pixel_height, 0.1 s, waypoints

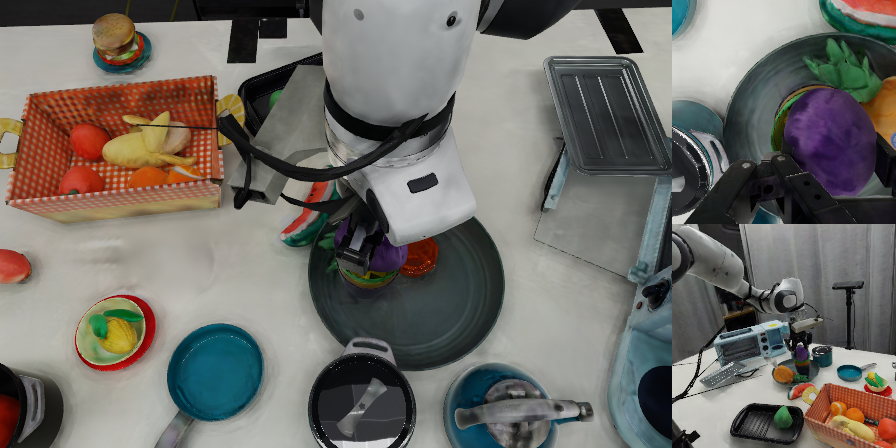R 36 480 223, 0 100 0, 38 0 93, 57. Camera 617, 0 89 45, 100 1 0

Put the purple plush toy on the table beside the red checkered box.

R373220178500500501460
